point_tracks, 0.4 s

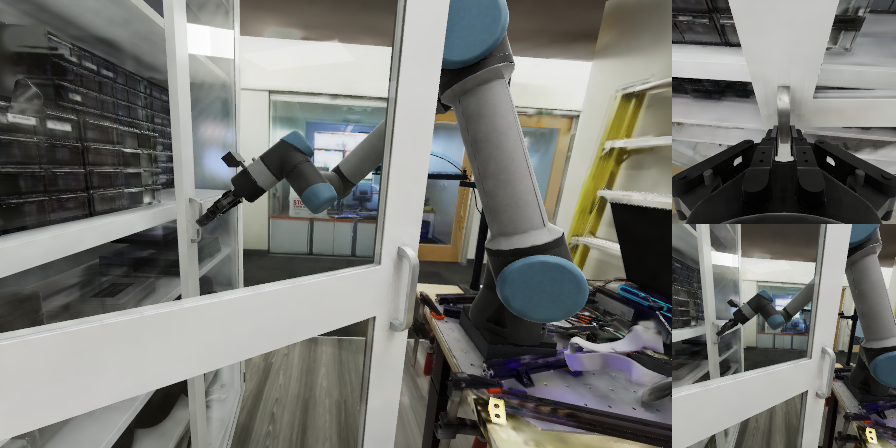R -312 -13 648, -79 61 3, -13 -20 97, 13. Camera 121, 6 -98 -20
0: (245.4, 188.1, 0.645)
1: (204.0, 220.1, 0.632)
2: (208.7, 217.6, 0.664)

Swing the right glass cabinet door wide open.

0: (258.5, 188.1, 0.655)
1: (218.5, 219.4, 0.644)
2: (220.5, 217.9, 0.663)
